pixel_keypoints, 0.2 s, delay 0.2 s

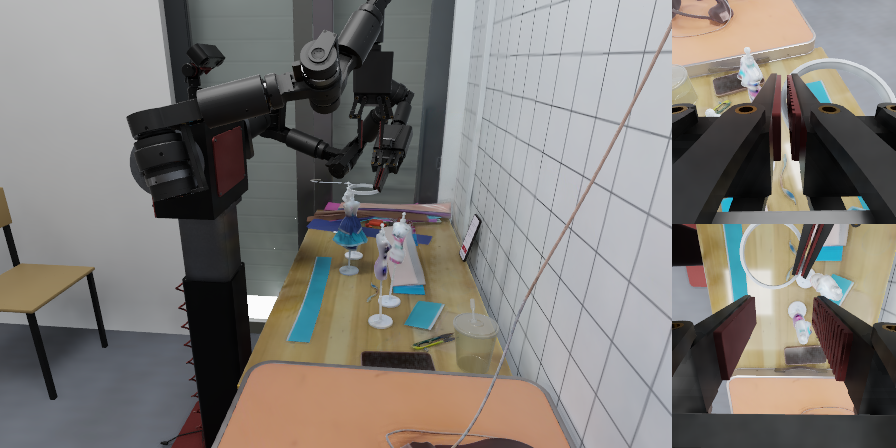R 88 -207 1112, 0 94 34, 99 4 -10, 43. L 115 -105 1183, -30 80 -52, -93 -12 35, 4. Camera 640, 0 -94 -34

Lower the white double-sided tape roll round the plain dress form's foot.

R536307500521379500548380500 L544387663531425669535425672
